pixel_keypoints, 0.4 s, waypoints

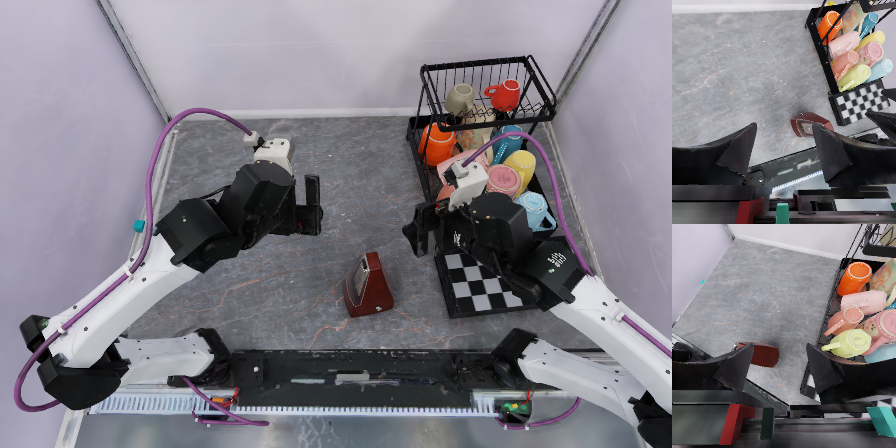R 170 -5 773, -44 -45 78, 89 -31 33, 87. L -73 -26 750, 30 -36 88, 95 9 -29, 87. Camera 942, -3 -50 -87

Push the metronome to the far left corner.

R654543514587523527626490515 L442523507492477510436477500
